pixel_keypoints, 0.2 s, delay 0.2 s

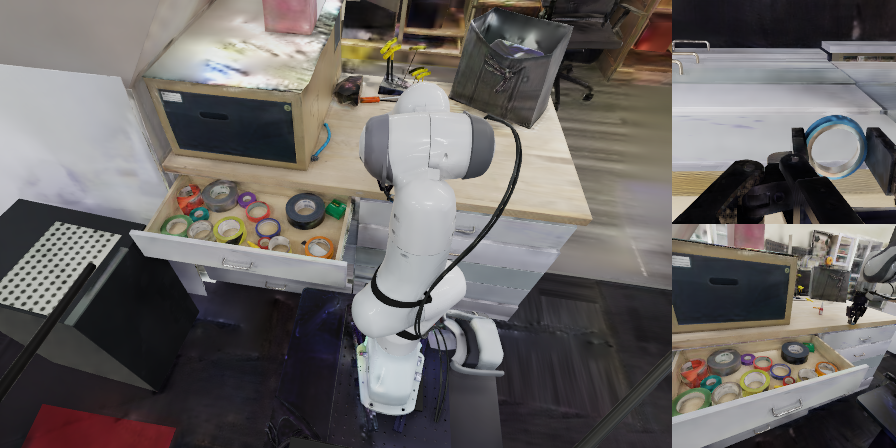R 200 -91 1274, -2 64 77, -99 -14 9, 36. Camera 973, 0 -63 -77

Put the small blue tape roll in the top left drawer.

R521424497522464499517463496
